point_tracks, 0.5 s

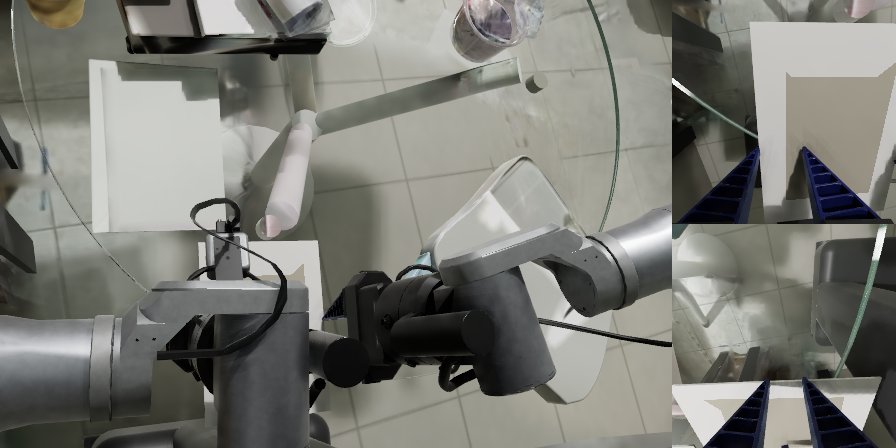R -7 137 742, -44 20 87, 7 98 -19, 34. L -134 131 689, -29 7 95, 96 -2 29, 44. Camera 720, 36 -21 -91
0: (379.0, 328.0, 0.637)
1: (329.2, 311.1, 0.747)
2: (332.2, 354.8, 0.737)
10: (234.9, 349.3, 0.575)
11: (249.3, 333.2, 0.699)
12: (193.6, 337.6, 0.680)

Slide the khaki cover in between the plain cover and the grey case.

0: (416.9, 313.5, 0.655)
1: (361.6, 298.8, 0.764)
2: (365.3, 341.5, 0.754)
10: (286.2, 332.5, 0.596)
11: (291.4, 319.8, 0.720)
12: (239.7, 323.5, 0.702)
